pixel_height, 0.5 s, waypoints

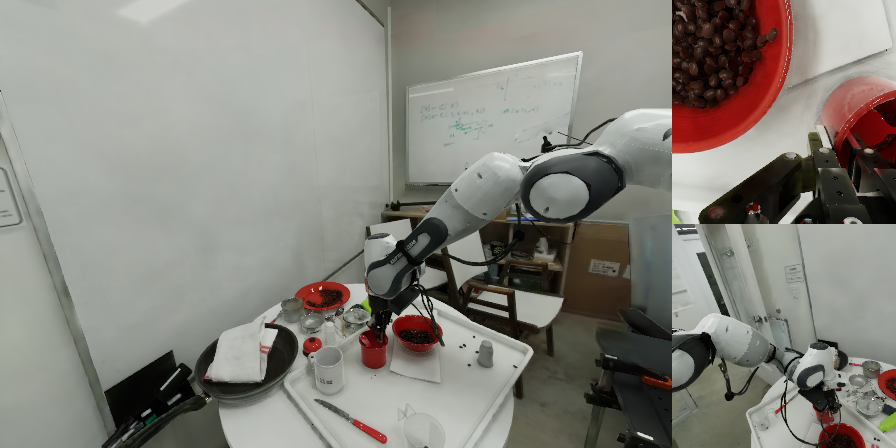R 111 580 752, 0 100 0, -66 0 -75, 7. Camera 649, -1 25 97, 100 6 0

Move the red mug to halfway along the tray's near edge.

R381326108500500500493
